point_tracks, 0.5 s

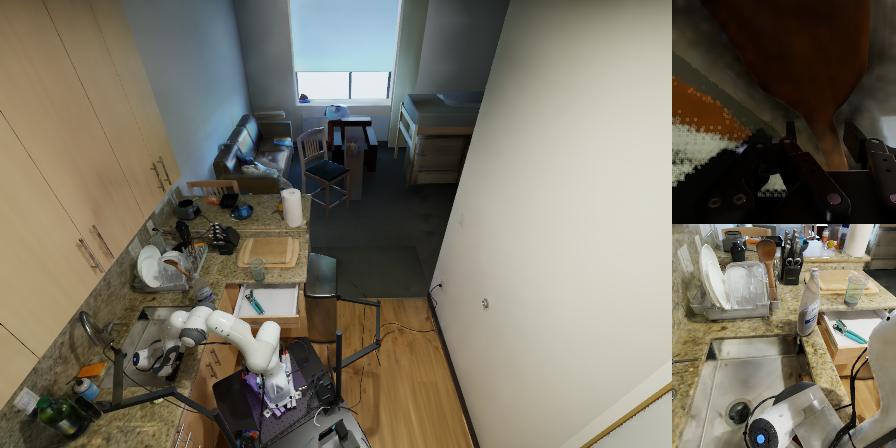R -909 811 1905, 36 33 87, -85 -26 45, 50. Camera 1827, 0 -79 -61
0: (171.4, 357.3, 1.801)
1: (191.3, 359.0, 1.890)
2: (184.0, 353.9, 1.921)

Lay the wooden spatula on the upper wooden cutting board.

0: (171.2, 357.7, 1.802)
1: (190.8, 359.1, 1.893)
2: (183.3, 354.1, 1.923)
